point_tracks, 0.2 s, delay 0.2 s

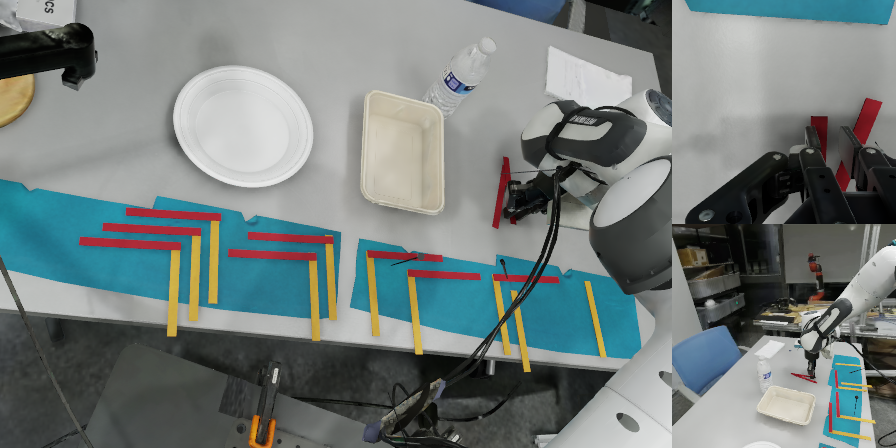R 328 -21 1093, -33 39 86, -94 -13 -31, 21. Camera 865, 31 -36 -88
0: (557.5, 182.9, 0.990)
1: (524.5, 214.0, 1.100)
2: (505.2, 211.0, 1.087)

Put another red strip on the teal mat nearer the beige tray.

0: (556.2, 182.1, 0.996)
1: (524.1, 211.4, 1.107)
2: (505.1, 208.5, 1.095)
